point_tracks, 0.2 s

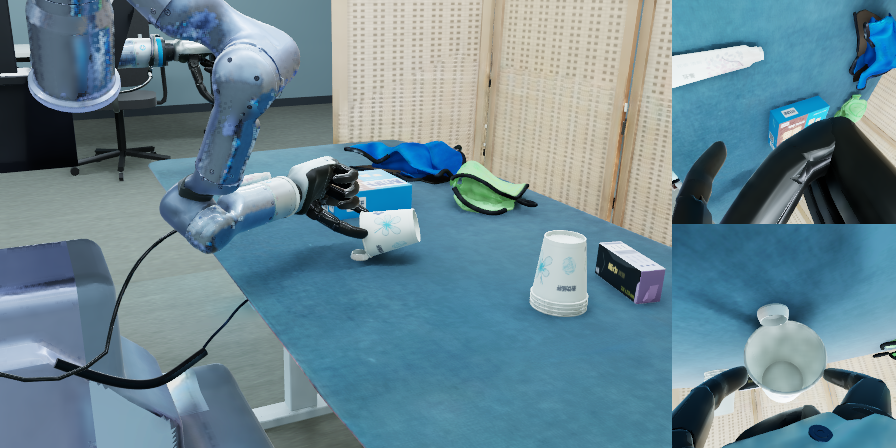R 43 -4 1102, 80 57 20, 10 -46 88, 63, tips 1 91 124, -6 140 145, -19 81 100, -37 87 96, -48 85 69. L -215 -284 1471, 61 79 4, 76 -60 25, 95, tips 4 75 136, 11 155 145, 23 81 93, 34 84 74, 48 88 61. Camera 403, 0 -95 -31
0: (301.0, 176.0, 1.077)
1: (361.9, 233.8, 1.065)
2: (365.3, 209.6, 1.138)
3: (0.001, 0.091, 0.124)
4: (-0.006, 0.140, 0.145)
5: (-0.019, 0.081, 0.100)
6: (-0.037, 0.087, 0.096)
7: (-0.048, 0.085, 0.069)
10: (195.4, 39.7, 1.466)
11: (253.5, 70.9, 1.485)
12: (209.2, 101.8, 1.457)
13: (0.004, 0.075, 0.136)
14: (0.011, 0.155, 0.145)
15: (0.023, 0.081, 0.093)
16: (0.034, 0.084, 0.074)
17: (0.048, 0.088, 0.061)

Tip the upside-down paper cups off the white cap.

0: (312.0, 170.5, 1.071)
1: (367.1, 234.3, 1.064)
2: (370.9, 211.1, 1.135)
3: (0.001, 0.090, 0.124)
4: (-0.006, 0.141, 0.145)
